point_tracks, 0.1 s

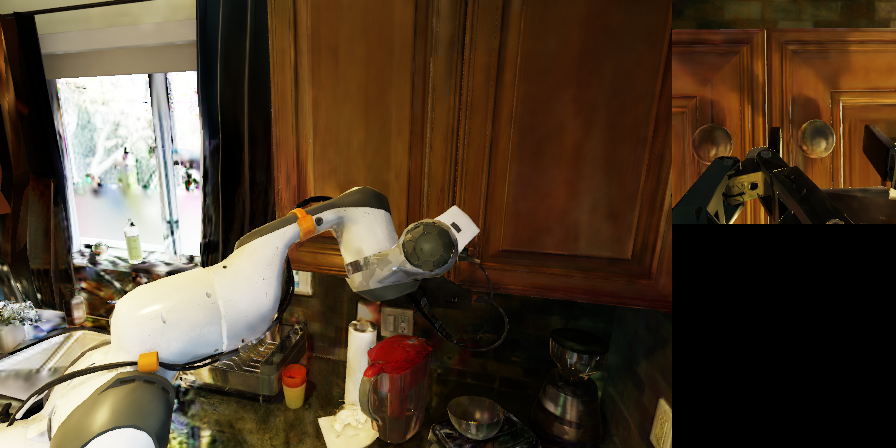R 215 65 850, 26 10 96, -96 -5 26, 59. Camera 856, 0 -97 -23
0: (431.4, 251.5, 0.735)
1: (450.6, 254.3, 0.840)
2: (414.3, 251.9, 0.860)

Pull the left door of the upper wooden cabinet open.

0: (431.0, 249.0, 0.748)
1: (451.2, 252.1, 0.851)
2: (415.4, 249.0, 0.874)
